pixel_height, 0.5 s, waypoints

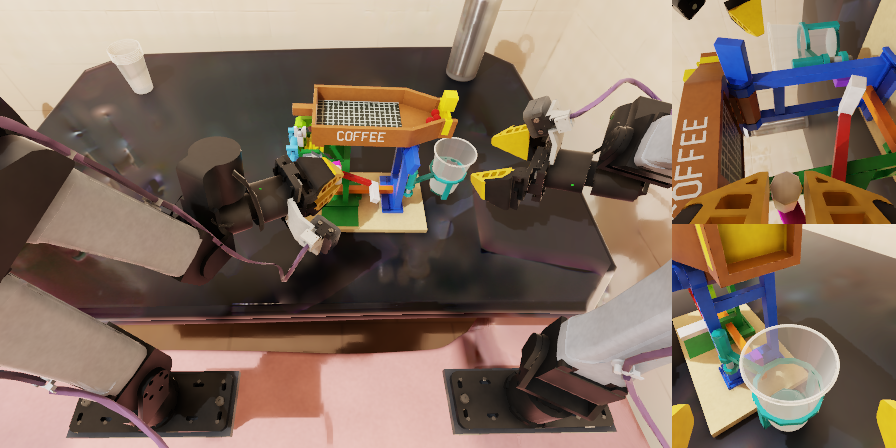R 243 408 409, -80 30 51, 54 1 84, 92. L -1 405 363, 85 15 50, -18 98 1, 13. Camera 547, 0 82 57, 100 0 0

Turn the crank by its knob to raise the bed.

R489159139500500500501 L334188129503503499487
